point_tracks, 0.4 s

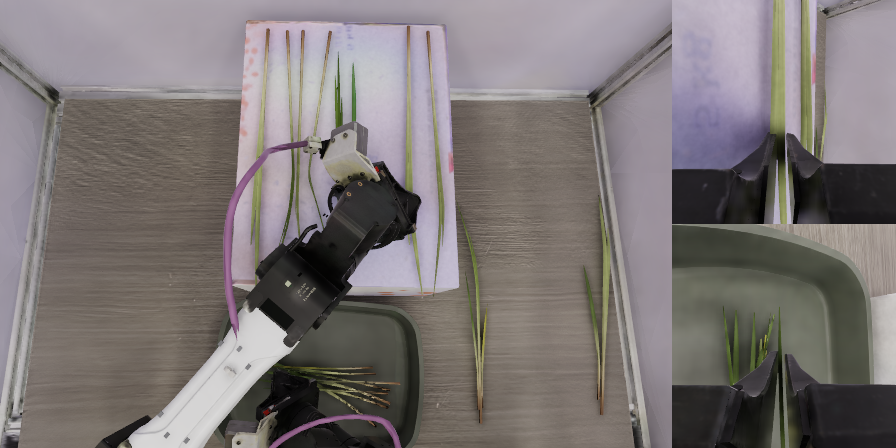R -100 260 726, -74 -26 62, 9 -95 -29, 5. L 103 -36 623, 49 -56 66, 73 -15 -67, 6. Camera 851, 2 -21 -98
0: (328.1, 420.3, 0.651)
1: (275.1, 387.4, 0.729)
2: (275.9, 374.4, 0.722)
10: (370.9, 249.1, 0.544)
11: (416.0, 196.8, 0.615)
12: (400.6, 200.3, 0.632)

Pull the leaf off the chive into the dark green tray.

0: (328.2, 420.3, 0.651)
1: (275.1, 386.3, 0.729)
2: (275.8, 375.5, 0.723)
10: (371.4, 249.3, 0.542)
11: (415.9, 196.5, 0.613)
12: (402.6, 199.4, 0.628)
